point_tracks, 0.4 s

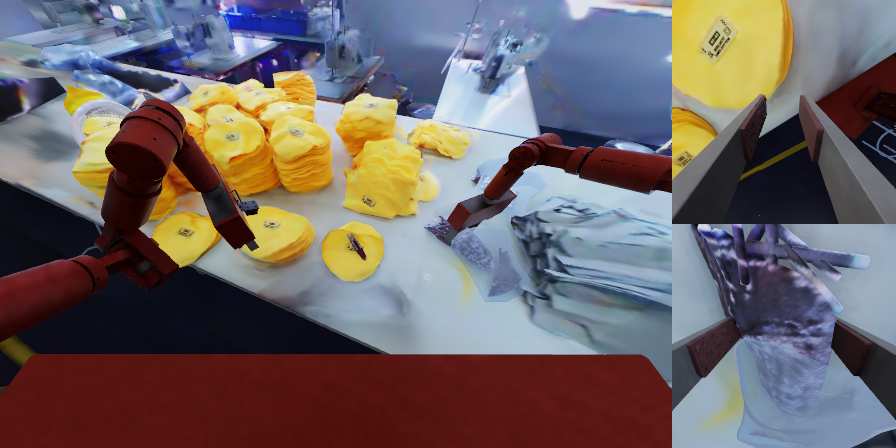R 390 35 726, -2 59 81, 91 -32 26, 74. L -204 40 545, 8 58 81, 54 66 -53, 29. Base. Head 0 51. Camera 611, 0 -63 -78
0: (478.6, 211.1, 0.629)
1: (447.2, 240.0, 0.714)
2: (470.0, 230.2, 0.738)
10: (226.7, 208.6, 0.448)
11: (253.9, 247.9, 0.532)
12: (246.9, 233.7, 0.558)
base: (0.000, 0.000, 0.000)
head: (0.000, 0.899)

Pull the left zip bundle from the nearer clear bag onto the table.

0: (478.6, 210.7, 0.629)
1: (448.0, 239.3, 0.715)
2: (469.2, 230.2, 0.737)
10: (226.6, 208.6, 0.448)
11: (253.9, 247.9, 0.532)
12: (246.9, 233.7, 0.558)
head: (0.000, 0.897)
